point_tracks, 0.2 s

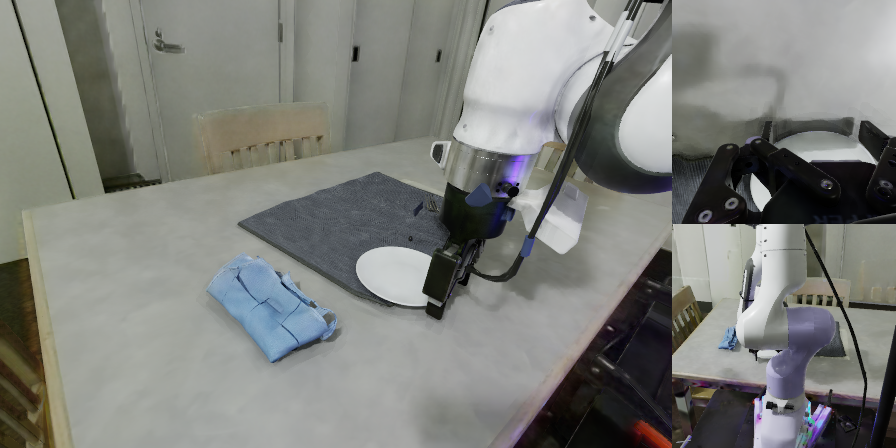R 152 102 476, -8 87 48, -61 34 -72, 88. Camera 314, 7 -88 -48
0: (470.6, 221.2, 0.419)
1: (461.6, 280.6, 0.515)
2: (431.1, 320.0, 0.437)

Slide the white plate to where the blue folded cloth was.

0: (454.1, 217.1, 0.430)
1: (448.7, 276.2, 0.526)
2: (416.7, 313.7, 0.449)
